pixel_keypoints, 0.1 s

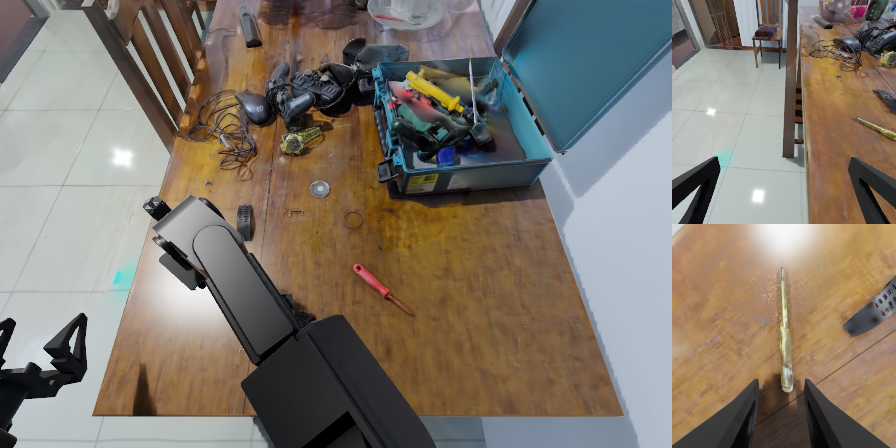R -203 67 574, -16 36 92, 62 -69 38, 35. L -413 142 491, -5 -64 76, 100 -7 2, 99. Base. Camera 611, 0 -49 -87

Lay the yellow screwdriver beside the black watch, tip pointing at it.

R358525516359582508386542513 L151784499 B500500500
